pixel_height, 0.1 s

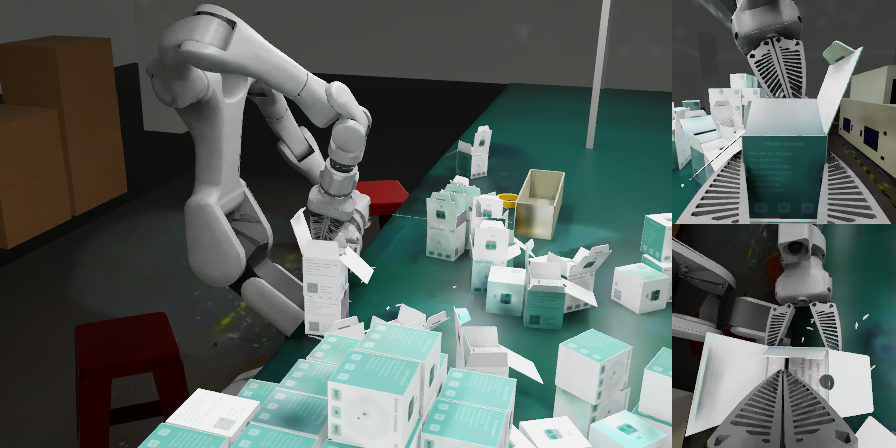R -36 648 1634, -21 91 37, 95 27 -14, 0. L -19 705 1652, -24 7 -97, -97 0 24, 100. Camera 861, 0 34 94, 100 0 0

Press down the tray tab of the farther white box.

R320244215500500499500 L328264156500500500496
